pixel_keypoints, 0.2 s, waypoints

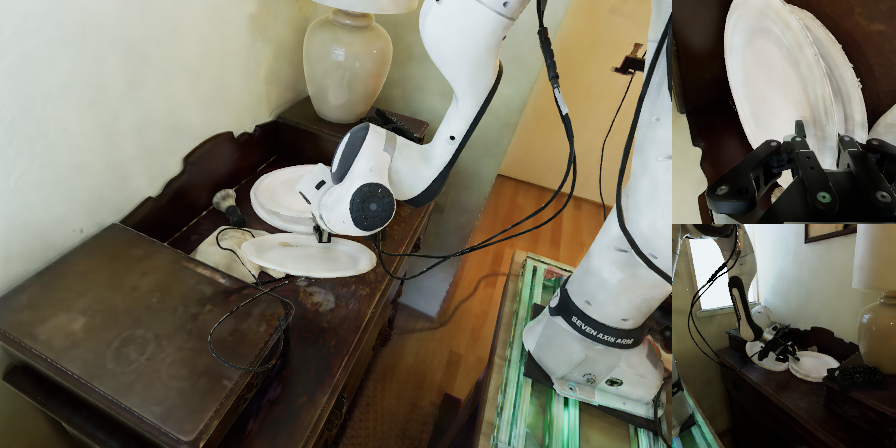R -46 -28 892, -28 -1 96, -1 100 1, 24. Camera 605, 10 -76 -64

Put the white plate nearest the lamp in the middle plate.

R500475439485456446485492448
